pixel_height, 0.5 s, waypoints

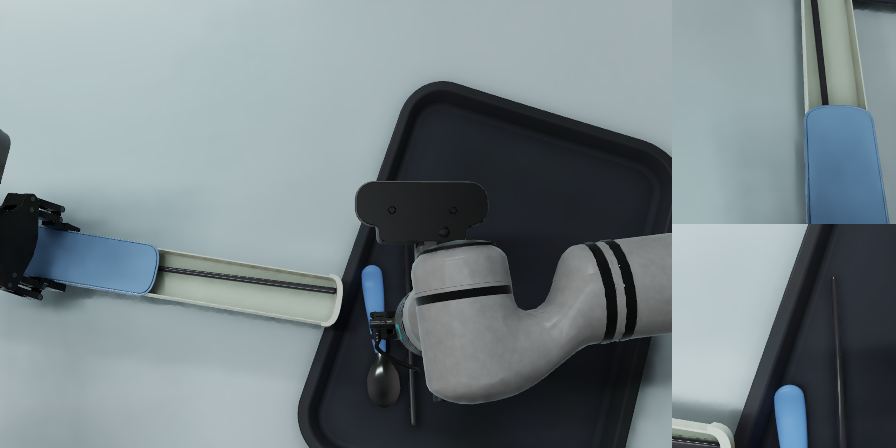R 75 796 103, 0 100 10, 100 0 2, 15. L -267 762 166, 41 91 -6, -16 1 -99, 50. Camera 826, 0 97 25, 100 0 0

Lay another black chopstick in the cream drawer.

R410331014500500500501 L054255064500500500458
